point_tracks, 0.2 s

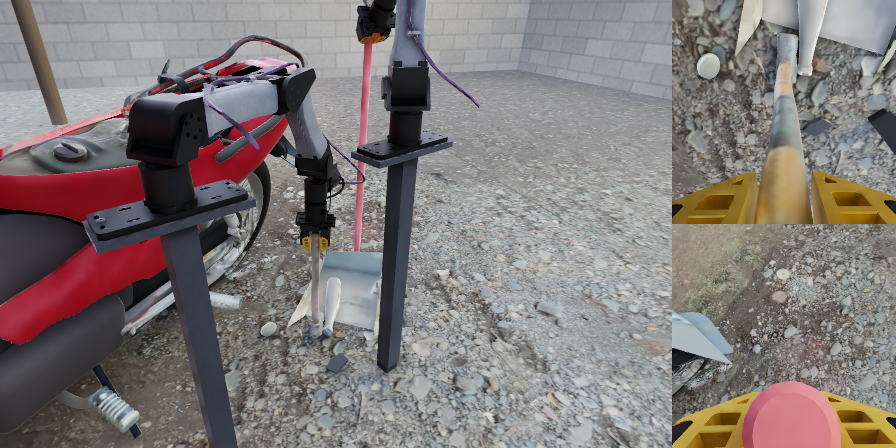R 90 -516 1126, -23 26 94, 95 -14 27, 23. L -54 61 1073, -2 89 46, 100 3 -2, 22. Camera 853, 0 -88 -47
0: (383.2, 6.0, 1.014)
1: (361.2, 39.0, 1.120)
2: (375.6, 38.8, 1.132)
10: (315.7, 206.0, 1.018)
11: (323.6, 247.3, 1.073)
12: (307.7, 246.8, 1.074)

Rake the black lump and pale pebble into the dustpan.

0: (383.3, 6.0, 1.014)
1: (365.2, 38.9, 1.124)
2: (371.8, 38.9, 1.129)
10: (318.8, 207.4, 1.018)
11: (322.8, 248.4, 1.074)
12: (315.2, 248.3, 1.073)
